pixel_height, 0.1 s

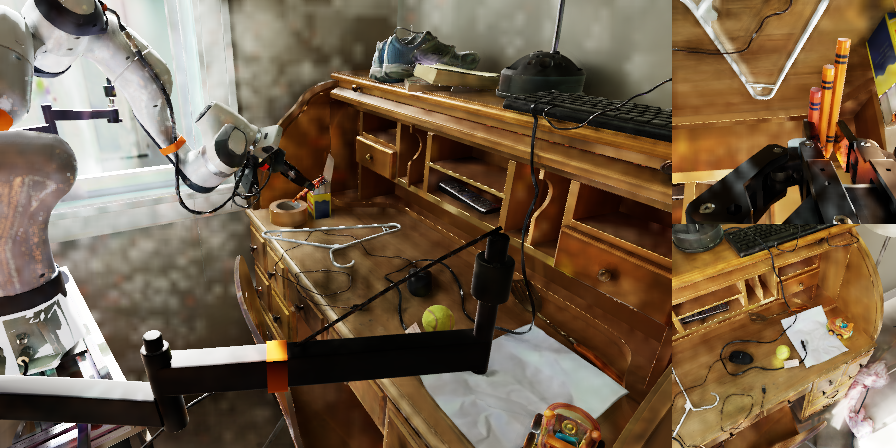R -76 420 1194, 68 65 32, -39 -5 92, 19. Camera 751, 0 41 91, 100 0 0

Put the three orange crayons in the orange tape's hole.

R304176335502493492481
